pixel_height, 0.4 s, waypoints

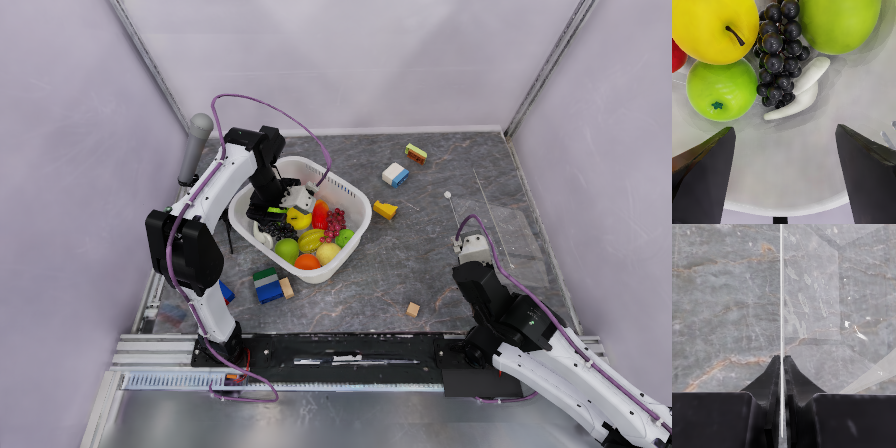R 308 728 281, 16 54 83, 92 -38 7, 2. L -194 706 444, 16 98 -7, -28 -3 -96, 72. Camera 853, -3 87 50, 100 3 0

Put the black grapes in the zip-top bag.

R473271124500500500498 L277222093500493500501
